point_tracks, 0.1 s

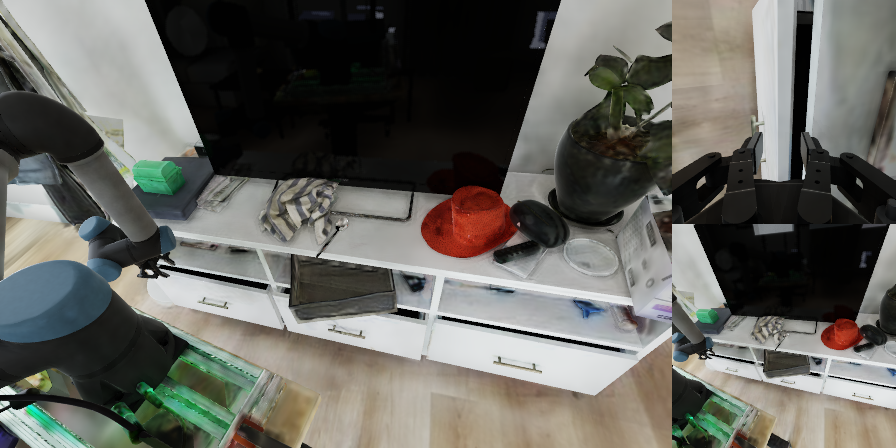R -597 158 1154, 33 51 80, 22 -86 46, 36. Camera 692, -10 -71 -70
0: (140.1, 253.6, 1.058)
1: (163.7, 275.8, 1.141)
2: (171.0, 261.3, 1.166)

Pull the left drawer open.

0: (141.3, 254.9, 1.061)
1: (164.7, 277.0, 1.143)
2: (172.0, 262.6, 1.169)
